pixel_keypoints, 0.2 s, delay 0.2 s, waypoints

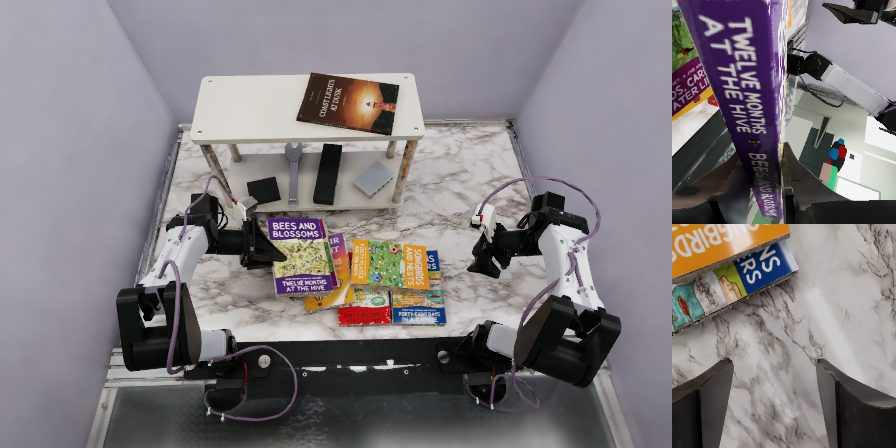R 342 77 900, -61 12 79, 43 -78 45, 64. L -129 76 852, 91 6 41, 37 -54 -75, 19. Camera 945, 0 -49 -87

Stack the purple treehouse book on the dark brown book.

R688543499634566502643528498 L392544497446543503444548486
